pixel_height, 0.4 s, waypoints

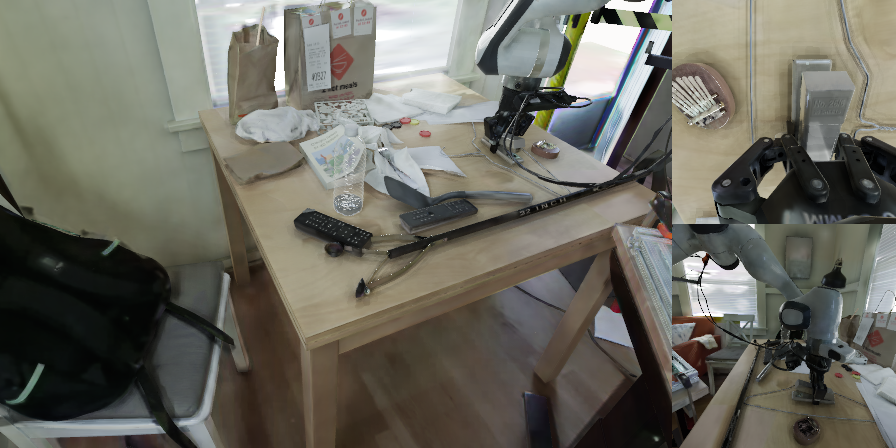R 449 545 1000, -1 100 0, -95 -1 -30, 39. Camera 557, 1 63 77, 100 -2 0

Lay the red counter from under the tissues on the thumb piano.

R501147014500500500517
